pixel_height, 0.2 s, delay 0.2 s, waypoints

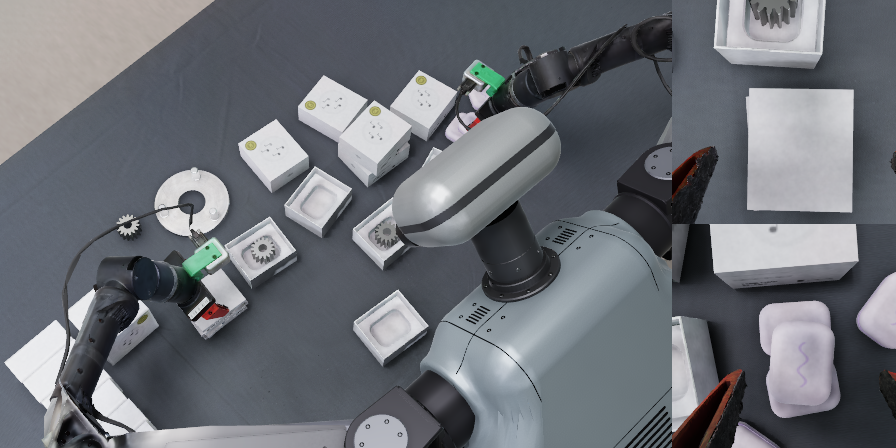R 270 1305 840, -32 91 27, 65 1 76, 69. L -216 1298 495, 34 90 26, 63 -1 -78, 91. Camera 1390, 0 90 43, 100 0 0

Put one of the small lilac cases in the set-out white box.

R481117078501502499499 L205290091500500500499
